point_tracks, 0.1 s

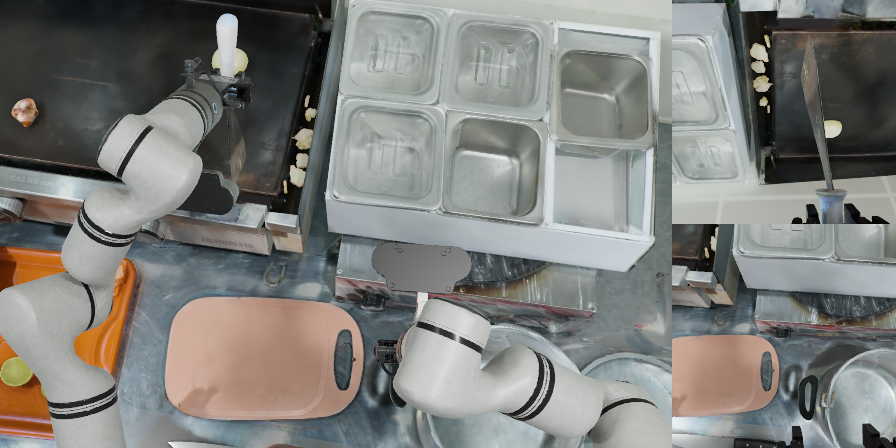R 93 158 929, 1 18 98, 100 4 -2, 54. L -142 -190 994, 11 -40 91, -99 -14 6, 26. Camera 1329, 0 -42 -91
0: (421.8, 352.1, 0.811)
1: (382.1, 351.7, 0.930)
2: (442.4, 354.4, 0.928)
10: (202.6, 101.5, 0.884)
11: (210.3, 76.4, 0.995)
12: (244.4, 80.9, 0.992)

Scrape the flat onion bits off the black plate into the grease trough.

0: (422.1, 352.1, 0.811)
1: (381.9, 351.7, 0.930)
2: (442.8, 354.5, 0.928)
10: (202.1, 100.9, 0.882)
11: (219.7, 76.5, 0.992)
12: (234.7, 78.4, 0.991)
